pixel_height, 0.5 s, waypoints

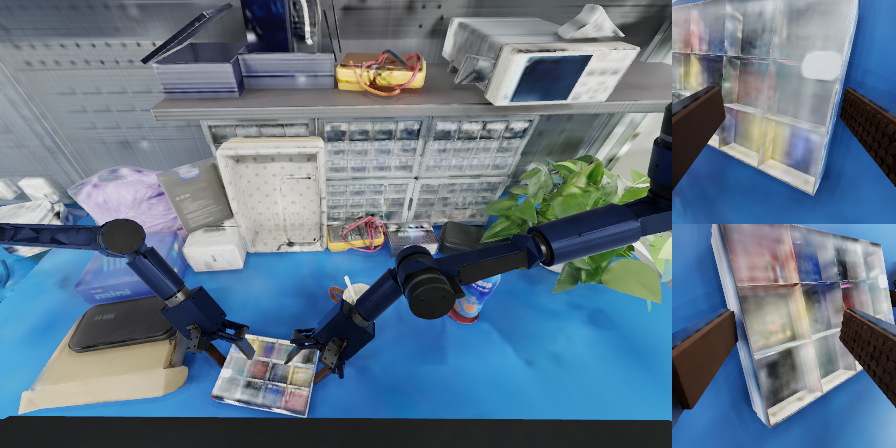R -71 604 210, -61 76 -23, -78 -53 33, 65. L -210 604 229, 47 83 -30, -87 49 0, 73. Base. Camera 644, 0 68 73, 100 0 0

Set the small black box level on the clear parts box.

R304367059499498499501 L235356056500500500502 B500500500
